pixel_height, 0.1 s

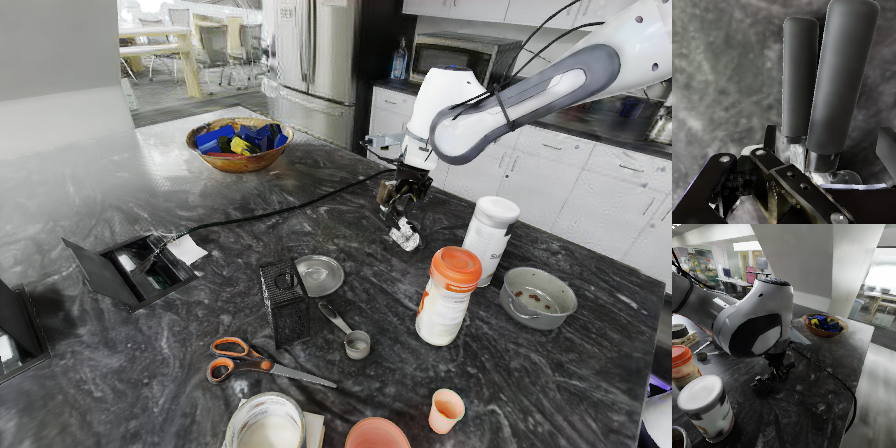R 167 453 681, -16 99 5, 85 11 51, 75. Camera 501, 2 59 81, 100 -4 0

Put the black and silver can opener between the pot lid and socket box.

R391219029499505501500
